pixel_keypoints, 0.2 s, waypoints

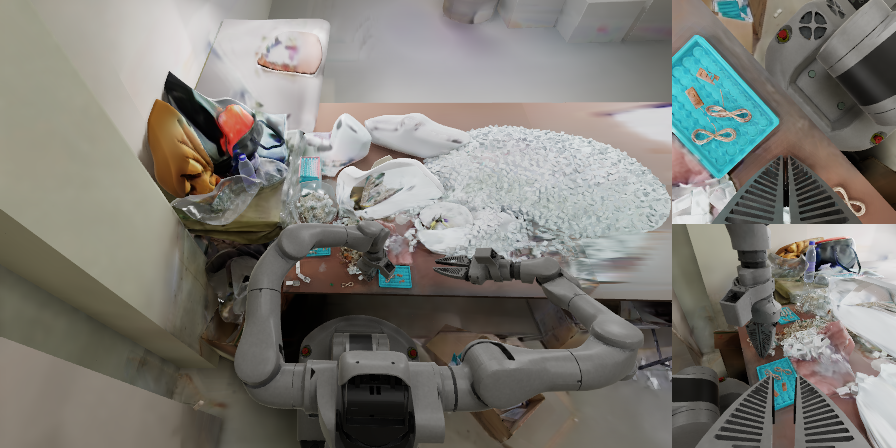R 366 149 1248, -79 1 62, 39 -76 51, 24. L 133 217 1398, 2 57 82, -71 59 -39, 2. Camera 1296, -3 -57 -82

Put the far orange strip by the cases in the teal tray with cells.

R636565500600572498603553502 L527556483525579487527576483
